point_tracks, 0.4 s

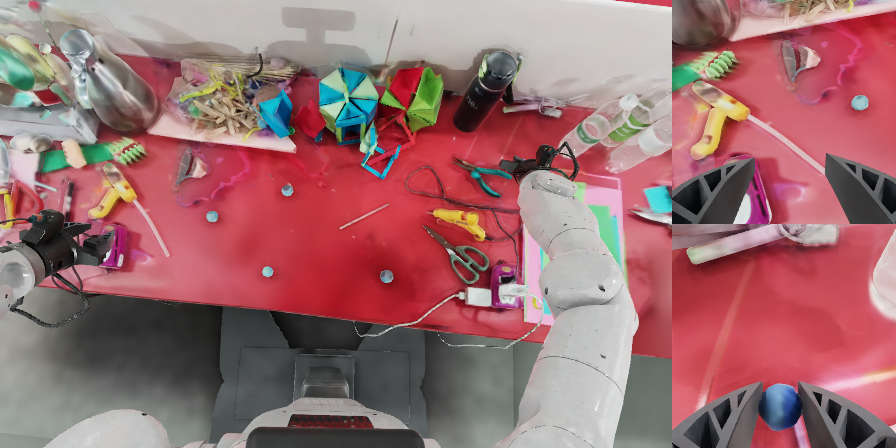R 486 -155 1048, 22 -45 87, 94 33 -6, 23. L -466 15 786, 15 -31 94, 95 30 -5, 58. Camera 967, 3 -27 -96
0: (531.9, 180.7, 0.944)
1: (514.3, 161.7, 1.049)
2: (530.4, 167.1, 1.047)
10: (47.6, 254.9, 0.673)
11: (116.4, 237.7, 0.784)
12: (79.7, 225.6, 0.788)

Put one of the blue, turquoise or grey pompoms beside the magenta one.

0: (532.5, 180.4, 0.943)
1: (516.5, 161.9, 1.049)
2: (529.6, 166.3, 1.046)
10: (47.9, 255.0, 0.673)
11: (116.7, 237.7, 0.784)
12: (79.7, 225.6, 0.788)
